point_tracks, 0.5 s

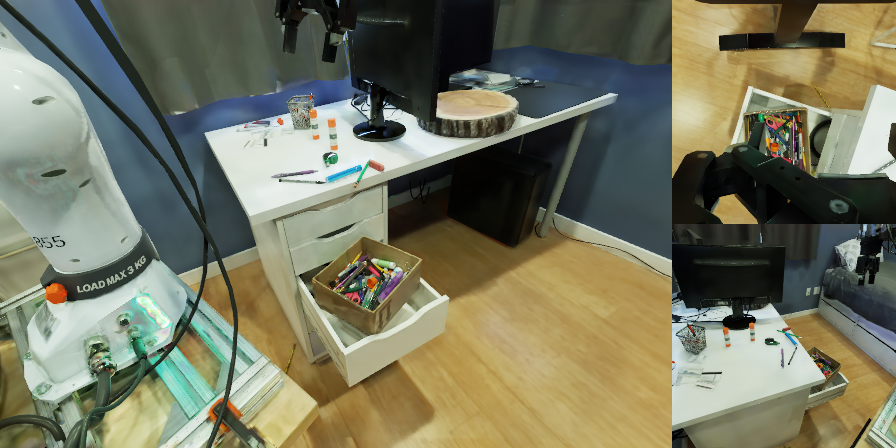R -44 -260 514, -17 87 46, -72 -43 55, 88. Camera 438, -9 -81 -58
0: (319.3, -36.4, 0.458)
1: (332.2, 63.9, 0.484)
2: (286.2, 53.2, 0.543)

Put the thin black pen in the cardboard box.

0: (311.3, 13.0, 0.536)
1: (314.1, 94.4, 0.575)
2: (297.3, 87.0, 0.619)
